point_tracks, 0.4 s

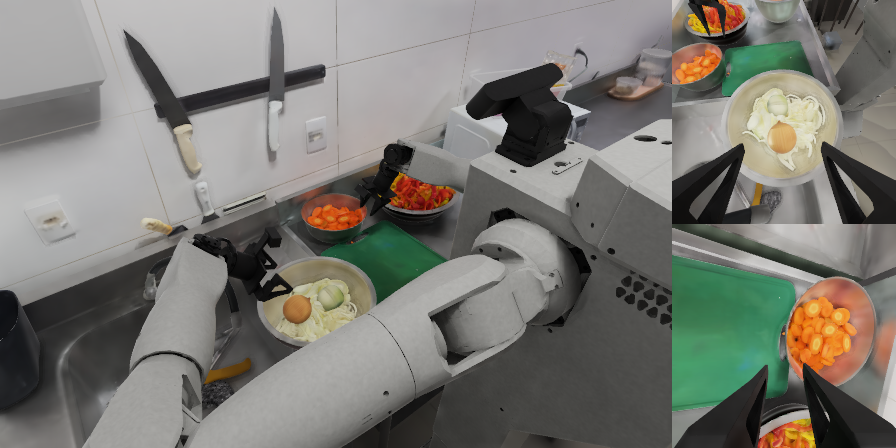R 102 -50 1322, -38 74 55, -66 -63 40, 42. L -131 125 961, 66 31 68, 46 54 -70, 90. Camera 1140, -1 -79 -62
0: (384.5, 178.6, 1.256)
1: (374.5, 214.5, 1.309)
2: (361.3, 202.7, 1.334)
10: (237.5, 264.8, 0.879)
11: (288.8, 292.8, 0.922)
12: (271.5, 263.0, 0.999)

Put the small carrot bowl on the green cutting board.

0: (384.4, 179.4, 1.255)
1: (374.4, 215.3, 1.309)
2: (361.1, 203.3, 1.334)
10: (237.2, 264.4, 0.878)
11: (288.6, 292.6, 0.921)
12: (271.2, 263.2, 0.998)
